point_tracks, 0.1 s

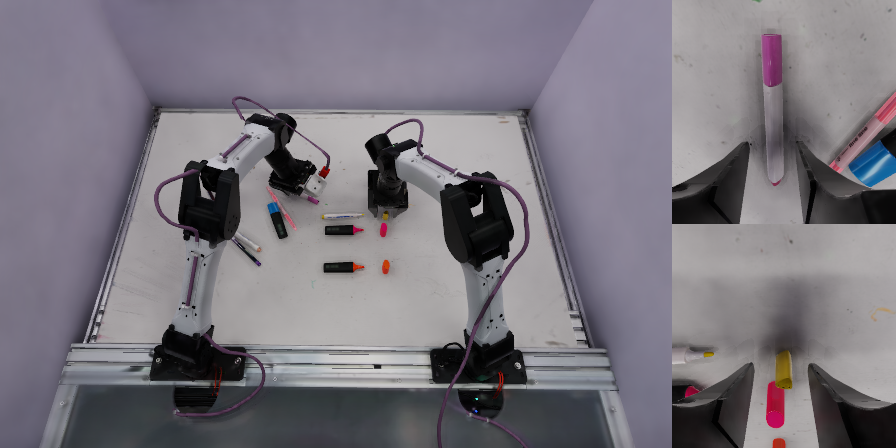R 128 -33 1071, 1 28 96, 100 0 -1, 45. L -115 -100 1112, 36 50 79, -48 82 -30, 36. Camera 954, 0 -48 -88
0: (390.5, 195.3, 0.956)
1: (372.5, 211.4, 1.071)
2: (397.4, 211.4, 1.071)
10: (272.3, 159.8, 1.017)
11: (288.1, 195.6, 1.103)
12: (298.8, 179.1, 1.120)

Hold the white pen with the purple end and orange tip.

0: (390.5, 195.3, 0.956)
1: (372.3, 211.4, 1.071)
2: (397.6, 211.4, 1.071)
10: (272.7, 159.9, 1.019)
11: (288.3, 195.6, 1.105)
12: (298.9, 179.3, 1.122)
